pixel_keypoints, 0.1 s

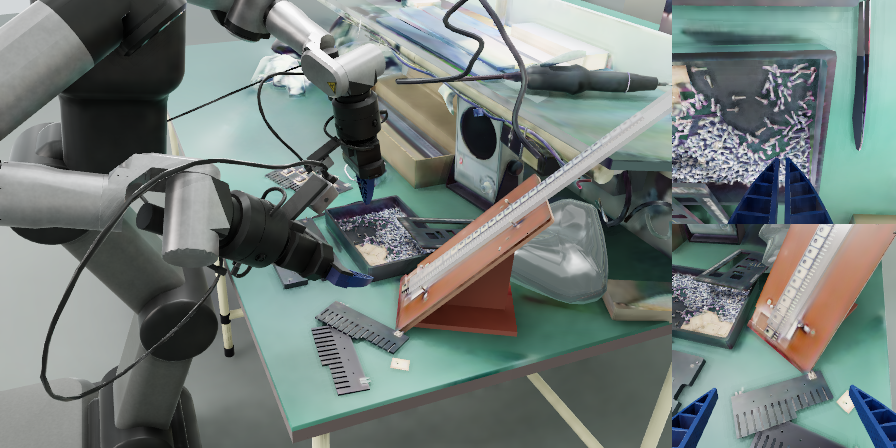R 11 61 967, 66 24 71, 60 41 -69, 102. L 66 -56 1325, 13 82 55, -39 -47 79, 5. Camera 705, 0 -86 -52

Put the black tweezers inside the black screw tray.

L506370515509438520518451510
